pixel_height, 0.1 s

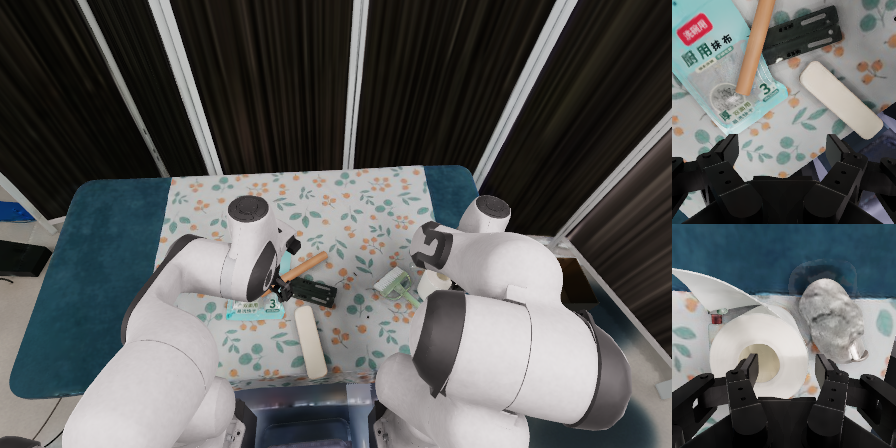R 330 963 462, 0 100 -2, 14 -2 -99, 52. L -137 886 396, -1 100 -1, 82 0 -57, 78. Camera 1104, 2 83 55, 100 -3 0

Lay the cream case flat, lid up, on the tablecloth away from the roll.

R456269212502500499499 L286304178501457499501
